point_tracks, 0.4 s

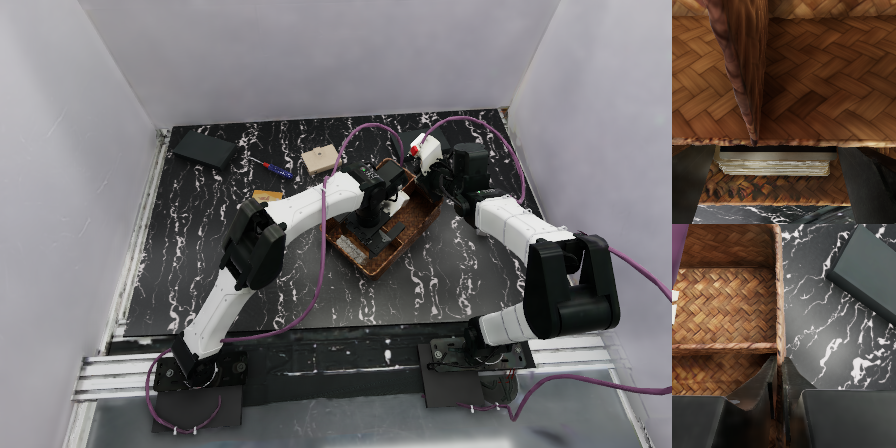R 208 -109 906, -47 -36 80, 69 -72 8, 5. L 62 42 911, 13 40 91, 69 62 -37, 90. Camera 868, -1 -52 -86
0: (455.3, 194.7, 0.809)
1: (416.3, 183.8, 0.905)
2: (423.0, 176.7, 0.907)
10: (356.7, 221.5, 0.802)
11: (376.8, 255.4, 0.890)
12: (345.3, 227.1, 0.932)

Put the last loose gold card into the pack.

0: (455.3, 194.8, 0.810)
1: (417.0, 183.2, 0.905)
2: (422.4, 177.5, 0.907)
10: (333.6, 215.0, 0.736)
11: (366.5, 239.0, 0.832)
12: (330.5, 211.2, 0.868)
